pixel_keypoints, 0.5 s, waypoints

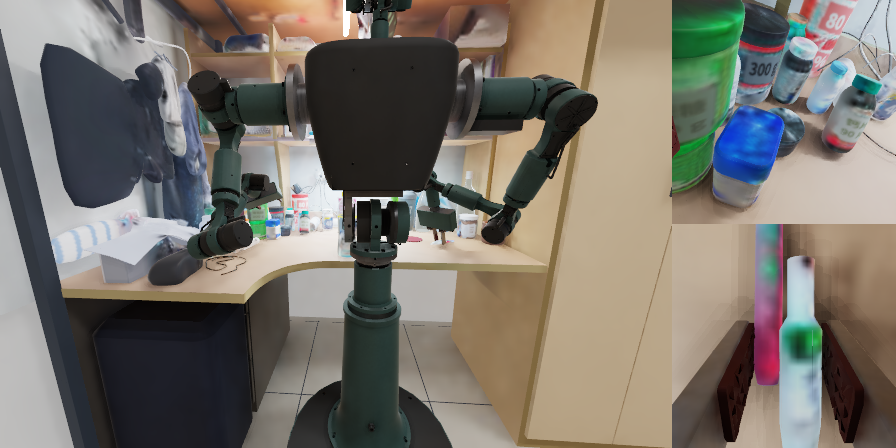R 432 69 1053, 29 88 37, 54 17 -83, 24. L -282 -88 1076, 8 17 98, 94 -33 -2, 86. Camera 304, 0 -98 -20

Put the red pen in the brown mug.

R599488502601526492605527511 L423458500446464500422476500
